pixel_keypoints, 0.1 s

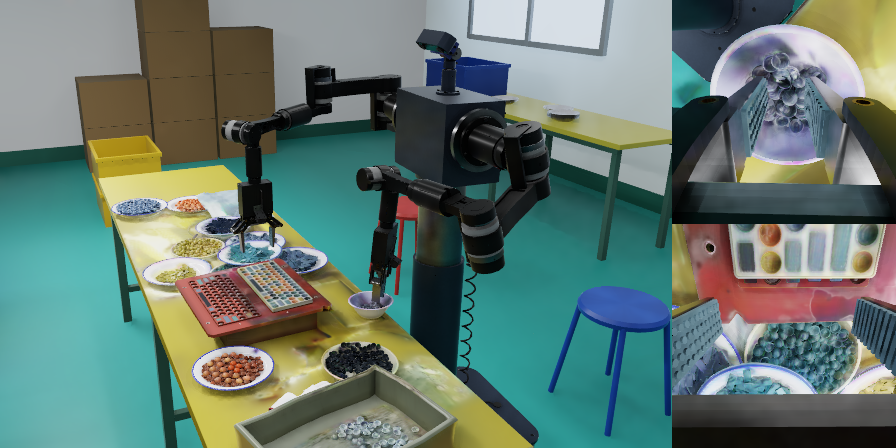R -234 73 2000, 0 94 35, -89 16 -42, 83. L 118 197 1882, -8 93 37, -37 32 -87, 26. Camera 899, 0 -94 -34

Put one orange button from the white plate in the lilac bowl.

R421480500439532501404541499 L546540497537608488546589507
